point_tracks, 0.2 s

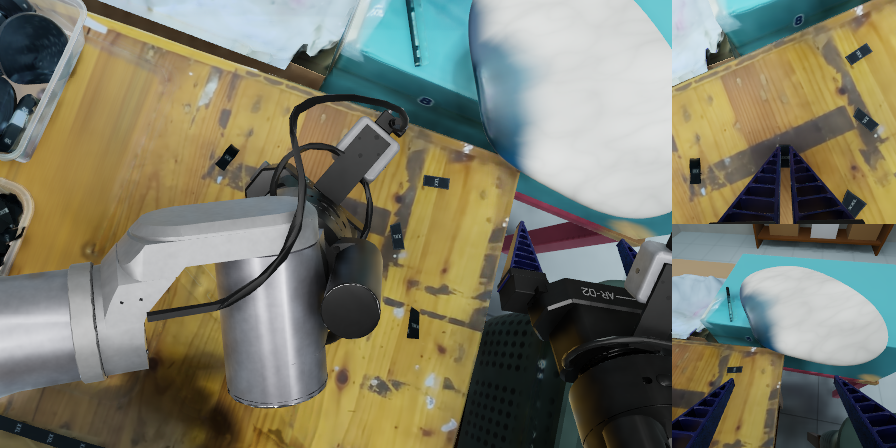R 223 14 634, 0 -73 68, 97 16 17, 102. L -18 -24 695, 12 -27 95, 76 64 9, 11. Camera 704, 19 -11 -97
0: (608.9, 349.4, 0.553)
1: (513.6, 228.4, 0.624)
2: (632.8, 249.4, 0.645)
10: (299.0, 234.8, 0.580)
11: (330.3, 210.5, 0.696)
12: (307.3, 191.2, 0.694)

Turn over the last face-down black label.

0: (608.9, 349.5, 0.553)
1: (513.1, 228.4, 0.623)
2: (633.0, 249.4, 0.645)
10: (290.2, 251.0, 0.584)
11: (334.7, 211.9, 0.693)
12: (312.9, 193.4, 0.691)
